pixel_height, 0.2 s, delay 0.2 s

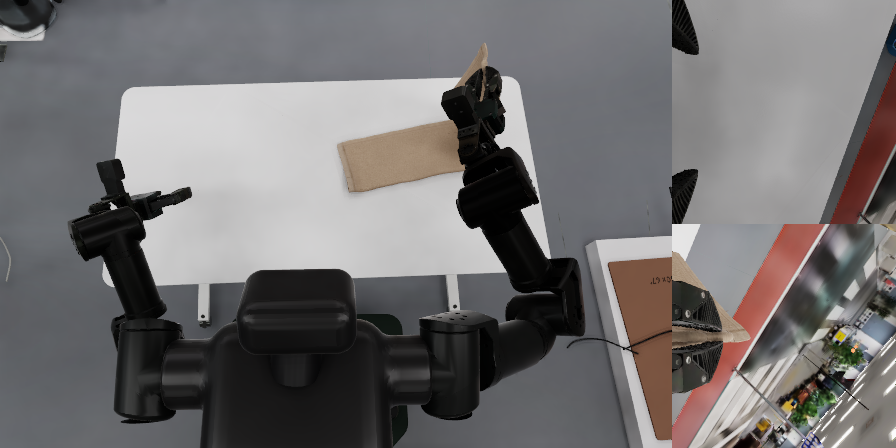R 325 894 634, 20 22 96, 79 -61 -3, 9. L -391 1188 483, 37 70 61, 90 -43 -5, 94. Camera 1281, 1 95 31, 100 -1 0

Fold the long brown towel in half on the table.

R458082360501499489491
